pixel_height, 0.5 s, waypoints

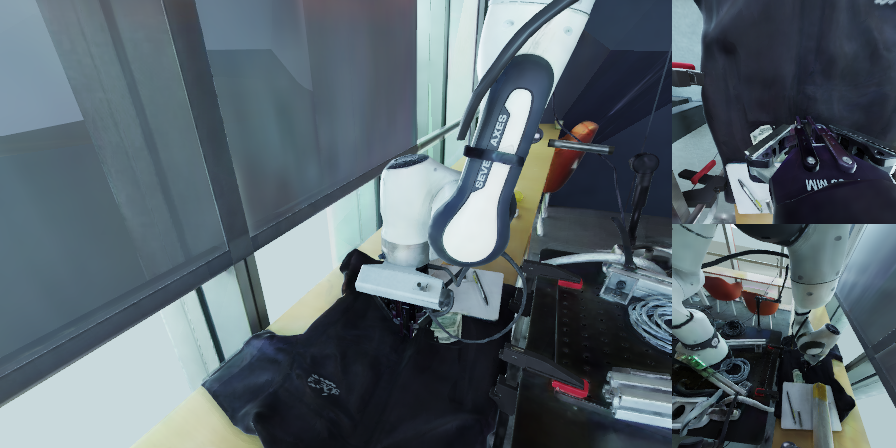R 98 471 509, 0 100 1, -90 -1 44, 14. Camera 515, -4 41 91, 100 9 0

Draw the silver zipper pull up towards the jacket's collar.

R394361045499502500486
